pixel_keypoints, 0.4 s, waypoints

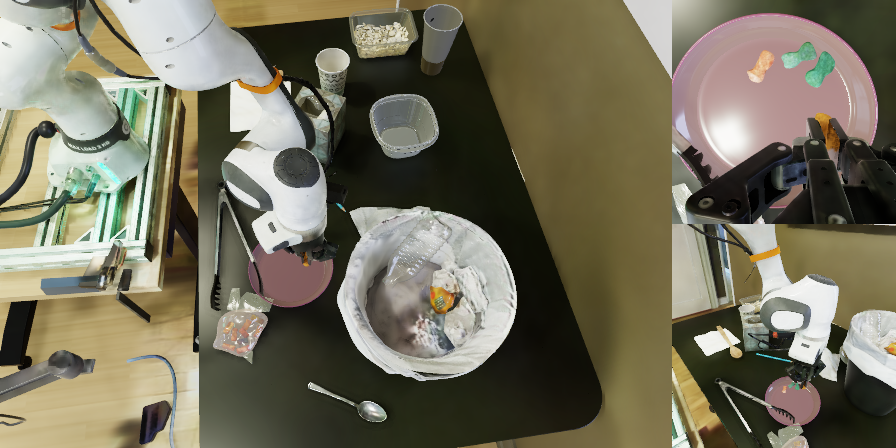R -61 72 1006, -1 45 89, 96 26 -12, 10. Camera 994, 0 -45 -89

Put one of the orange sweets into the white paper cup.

R470413423469463430478465432
